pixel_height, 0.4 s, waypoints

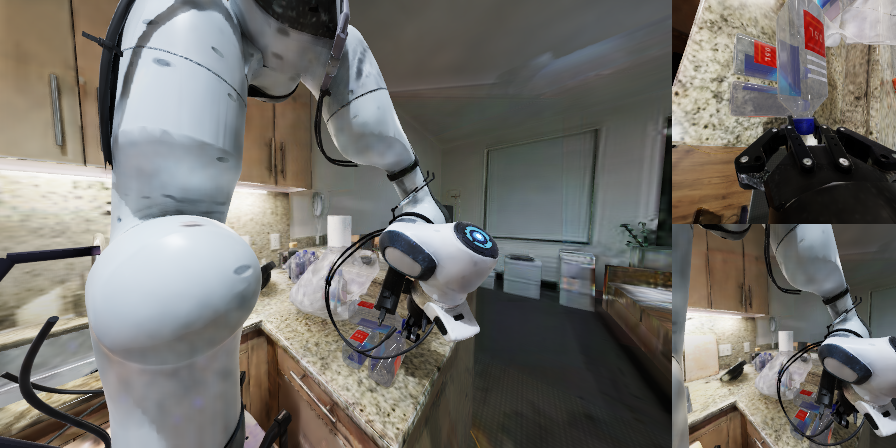R 189 311 491, -7 80 60, 49 -50 72, 31. Camera 422, 0 6 100, 100 1 0

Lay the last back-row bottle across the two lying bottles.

R406331101503501502499
